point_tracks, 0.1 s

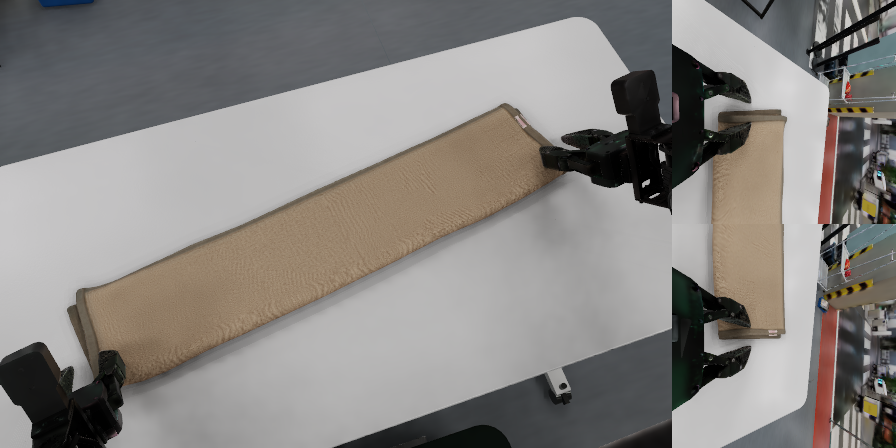R 364 -130 981, -32 -26 91, 89 -41 20, 38. L -348 197 825, -33 -25 91, 88 -42 20, 39. Camera 858, 0 -44 -90
0: (609.0, 156.8, 0.872)
1: (541.0, 152.3, 0.975)
2: (569.7, 138.7, 0.987)
10: (81.2, 412.0, 0.716)
11: (107.0, 355.5, 0.831)
12: (66.0, 375.2, 0.819)

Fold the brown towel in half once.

0: (606.2, 158.9, 0.878)
1: (539.0, 154.1, 0.982)
2: (567.7, 140.6, 0.993)
10: (83.6, 413.0, 0.723)
11: (108.8, 357.1, 0.838)
12: (69.0, 376.2, 0.827)
